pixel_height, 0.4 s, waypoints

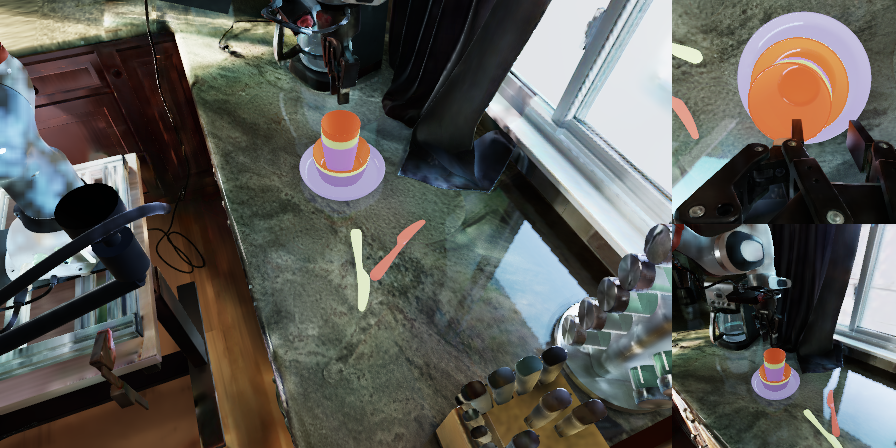R 7 485 684, 2 99 -15, -32 15 94, 39. Camera 670, 0 79 61, 100 0 0

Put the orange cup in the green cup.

R320061257501499500549
